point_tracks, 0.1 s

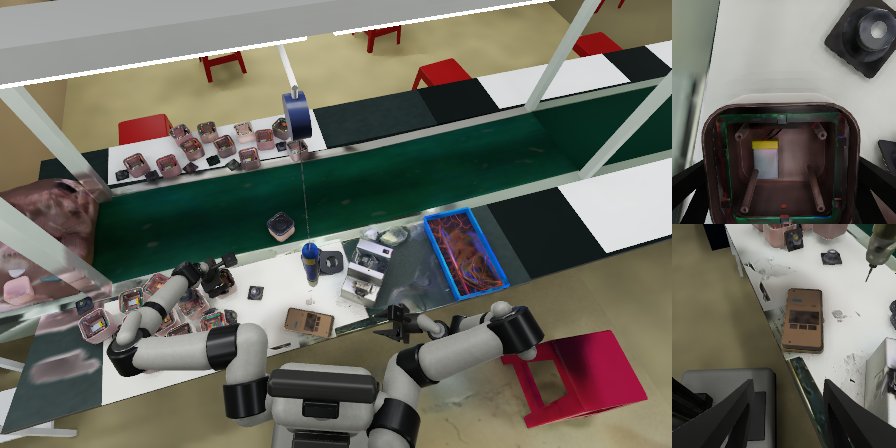R 125 302 1118, -88 15 46, 11 -86 50, 45. L -405 205 1307, 21 39 90, 53 72 -44, 83. Camera 1304, 2 -51 -86
0: (416.2, 323.1, 1.064)
1: (376.8, 335.1, 1.102)
2: (378.0, 313.6, 1.135)
10: (202.8, 272.8, 1.199)
11: (226.8, 293.9, 1.284)
12: (215.3, 270.8, 1.329)

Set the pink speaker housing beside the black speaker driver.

0: (420.3, 326.8, 1.062)
1: (379.8, 336.3, 1.102)
2: (382.1, 314.5, 1.133)
10: (206.6, 269.1, 1.203)
11: (229.5, 289.0, 1.291)
12: (219.6, 267.9, 1.331)
